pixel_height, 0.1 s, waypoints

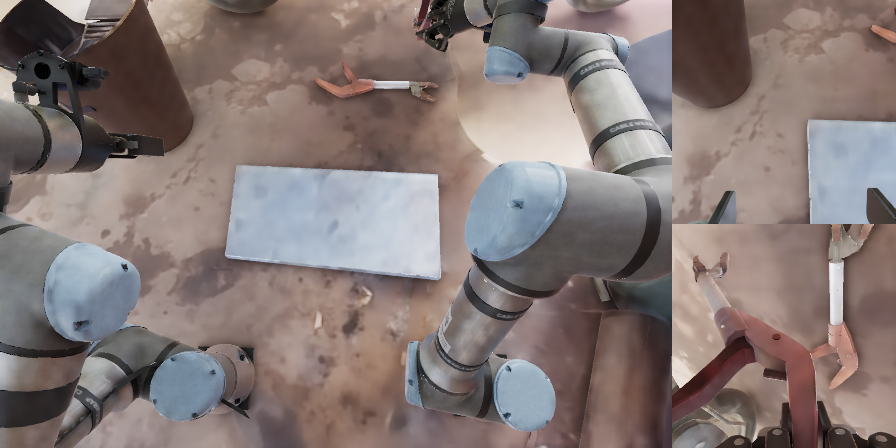R 202 643 728, -45 75 49, -14 49 -86, 19. L -339 501 312, 0 88 48, 100 1 -1, 88. Camera 920, -1 94 34, 100 1 0

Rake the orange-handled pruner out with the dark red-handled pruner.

R454039219523510495481
